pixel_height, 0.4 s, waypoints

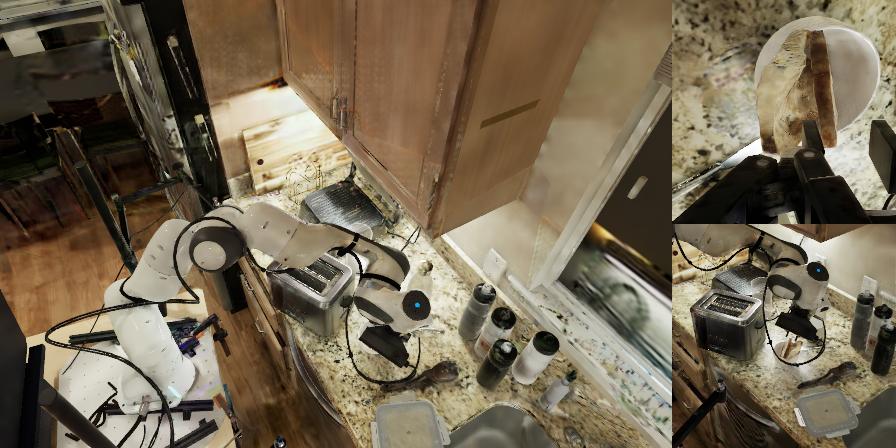R 138 1185 653, -14 94 33, -82 -29 49, 32. Camera 1340, 0 74 67, 100 0 0

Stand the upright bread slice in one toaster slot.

R386324159500498502501
